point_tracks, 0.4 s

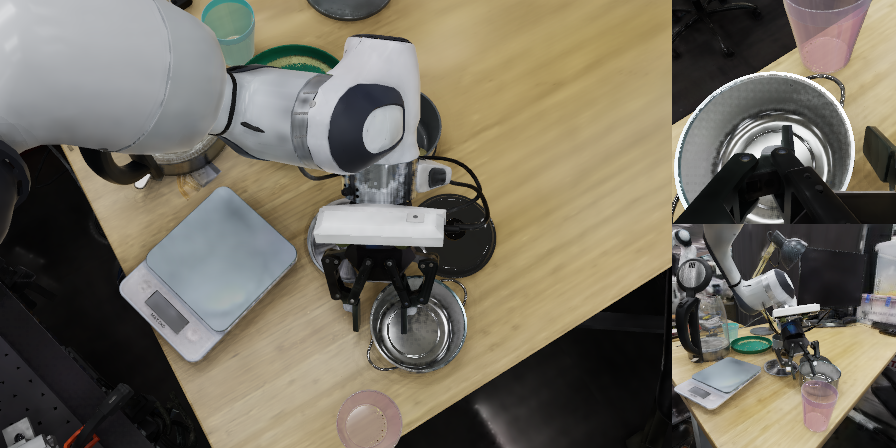R 55 124 822, 3 93 35, -99 -3 17, 55. Camera 861, 0 -33 -94
0: (379.9, 233.9, 0.780)
1: (410.8, 325.4, 0.816)
2: (350.6, 322.0, 0.828)

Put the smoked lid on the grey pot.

0: (380.4, 233.0, 0.778)
1: (411.1, 324.4, 0.815)
2: (351.3, 321.0, 0.828)
